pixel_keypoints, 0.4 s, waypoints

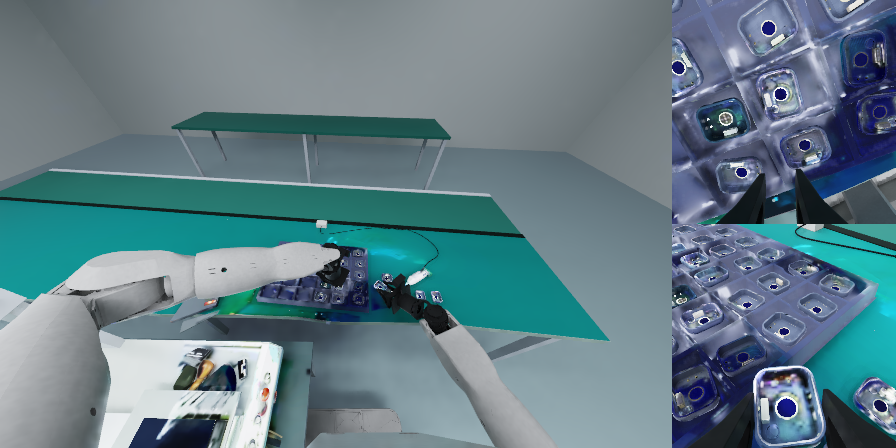R 184 250 742, -59 -21 78, 77 -44 46, 40. L -4 222 726, 9 60 79, 88 33 -35, 18. Base. Camera 777, 0 -72 -70

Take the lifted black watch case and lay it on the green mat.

R592627483561601504570593489 L493571493501593493491585497 B500500500
